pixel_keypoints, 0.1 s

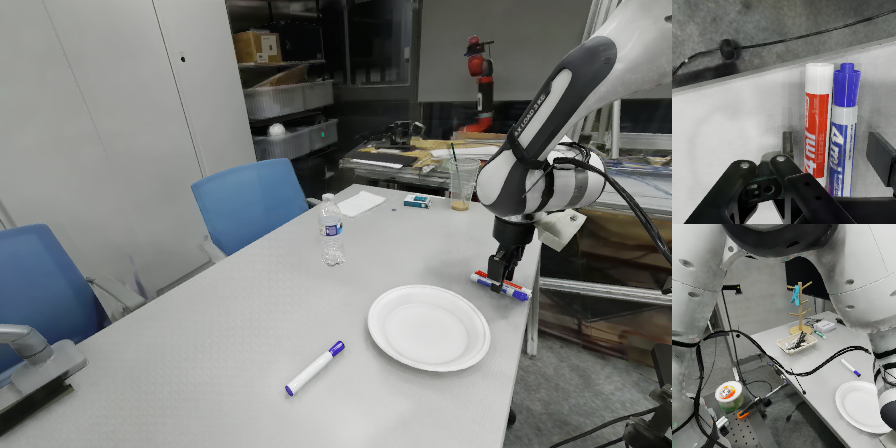R 377 132 690, 7 90 44, -74 34 -58, 58. Camera 469, -7 -89 -44

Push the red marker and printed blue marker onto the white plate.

R673520505671579502657600508
